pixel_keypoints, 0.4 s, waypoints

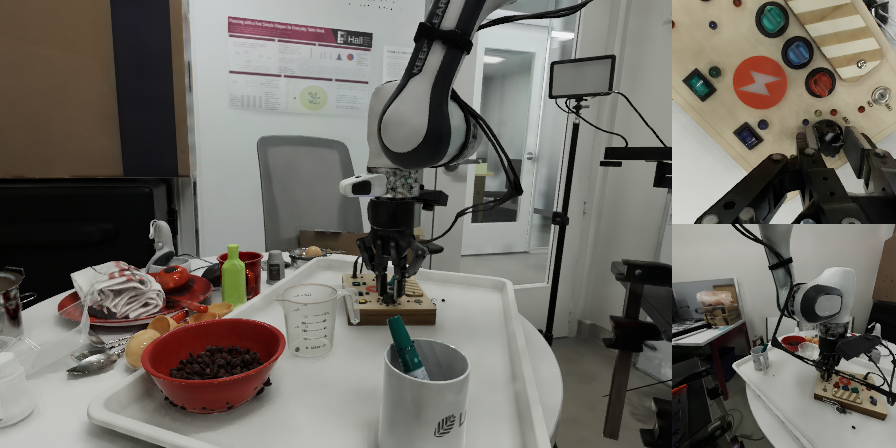R 94 116 694, 0 98 18, 80 11 -59, 22. Camera 293, 2 -98 -18

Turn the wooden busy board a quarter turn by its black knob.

R566495509557594493569595523
